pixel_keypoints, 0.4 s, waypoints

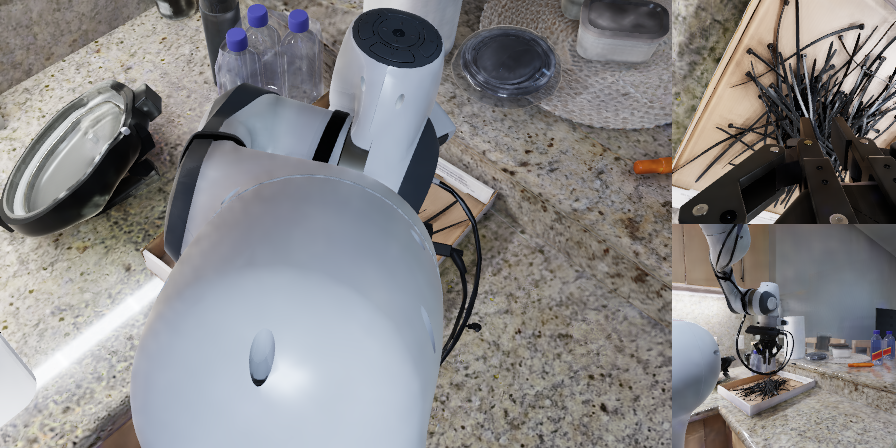R 10 5 824, -11 42 90, -98 -19 -4, 18. Camera 861, 0 -57 -82

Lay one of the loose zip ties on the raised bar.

R525388718534469684511472683
